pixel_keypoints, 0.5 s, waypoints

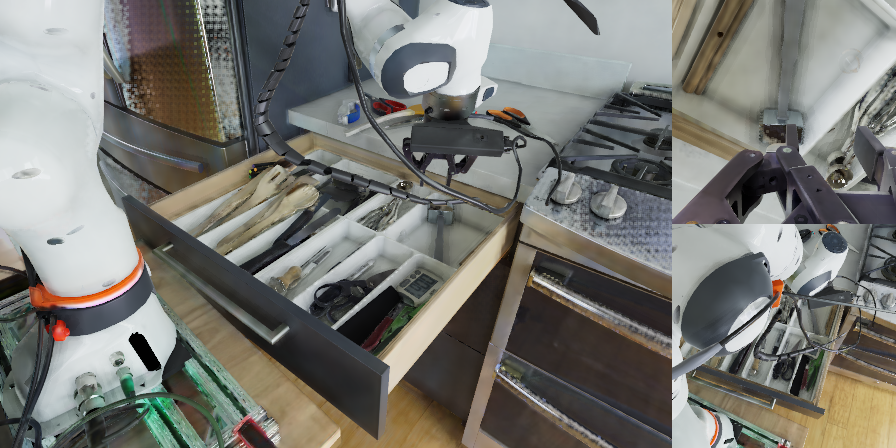R 197 -86 841, 5 66 75, -99 -9 14, 46. Camera 412, -2 -82 -57

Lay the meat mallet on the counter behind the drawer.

R616396548624464544591460546
